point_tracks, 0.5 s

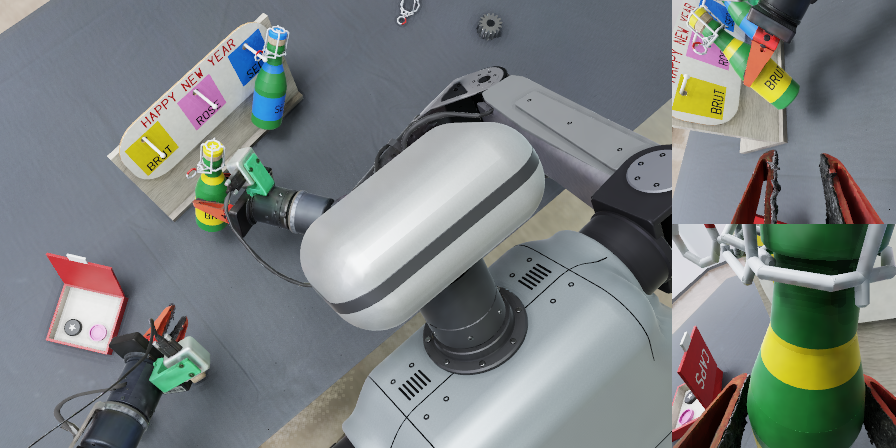R -186 -47 964, -92 -22 33, 39 -67 63, 52. L -220 128 856, 24 -68 69, 52 69 50, 22. Camera 1064, 0 -24 -97
0: (283.6, 210.2, 0.923)
1: (201.4, 208.7, 0.941)
2: (225.5, 178.5, 0.986)
10: (132.8, 395.5, 0.773)
11: (183.5, 327.8, 0.866)
12: (163.5, 308.8, 0.845)

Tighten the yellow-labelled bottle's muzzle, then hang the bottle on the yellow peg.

0: (270.8, 207.8, 0.923)
1: (196.1, 197.9, 0.954)
2: (206.8, 186.1, 0.975)
10: (134.0, 414.7, 0.758)
11: (188.4, 350.5, 0.857)
12: (160.6, 336.5, 0.852)
